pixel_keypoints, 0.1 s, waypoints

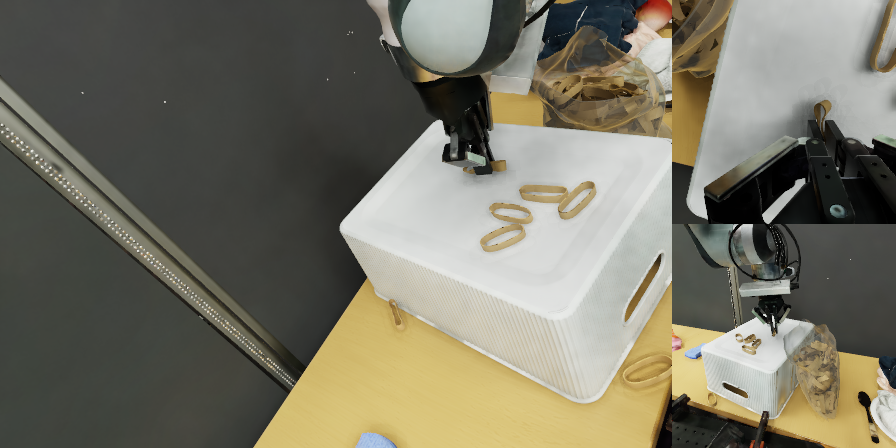R 196 -82 605, 49 58 65, -34 81 -47, 11. Camera 573, -46 -66 -59

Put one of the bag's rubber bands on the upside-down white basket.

R619304497649400492647417501
